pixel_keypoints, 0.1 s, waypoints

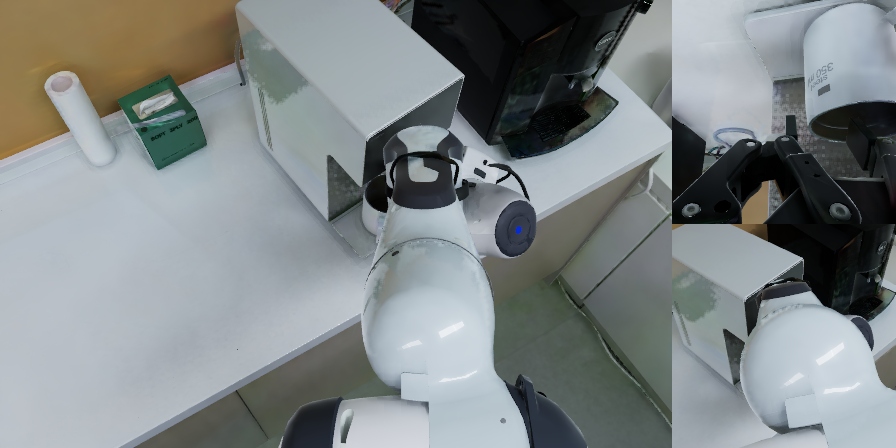R 128 -60 1041, -26 -19 95, -92 34 -19, 40. Camera 1019, 0 -47 -88

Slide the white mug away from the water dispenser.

R600461513588437512555456511
